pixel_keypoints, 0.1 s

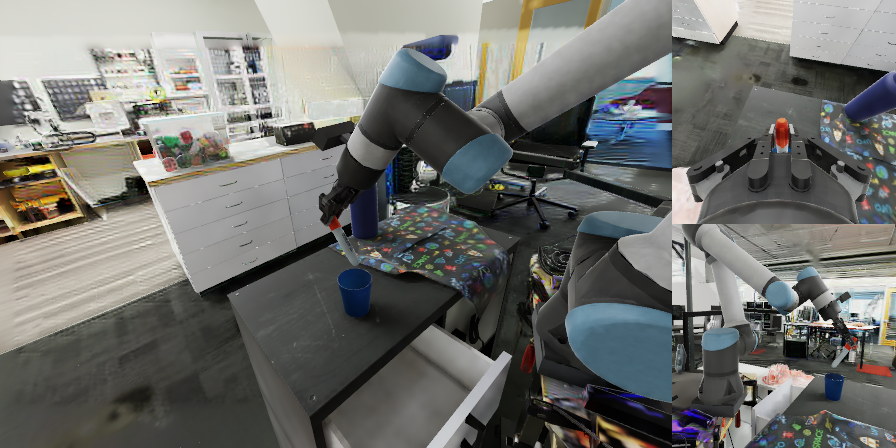R -8 -19 548, -38 60 70, 62 -40 68, 19. Camera 448, -9 -89 -44

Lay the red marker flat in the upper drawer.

R527422494496492501502486479
